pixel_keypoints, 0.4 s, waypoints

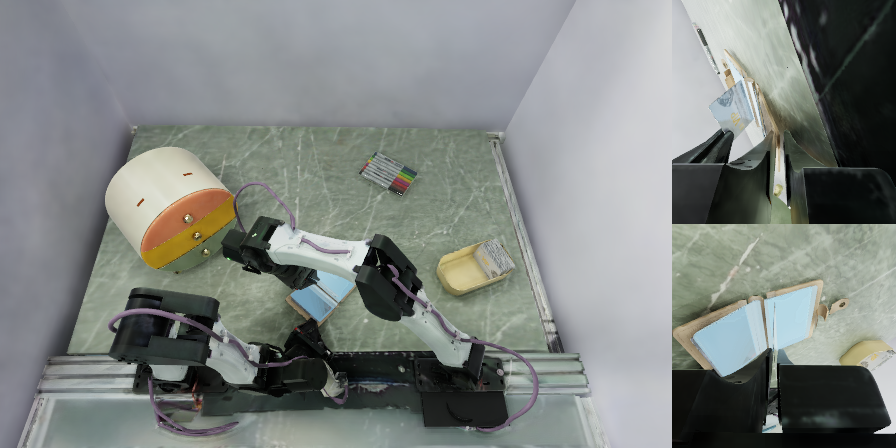R -56 126 958, 27 21 94, 60 -80 1, 5. L -53 237 950, 50 -27 82, -39 78 49, 7. Camera 948, 4 -52 -85

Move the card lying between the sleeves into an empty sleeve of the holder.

R464577503478593502487577502 L447692501477654498480646502
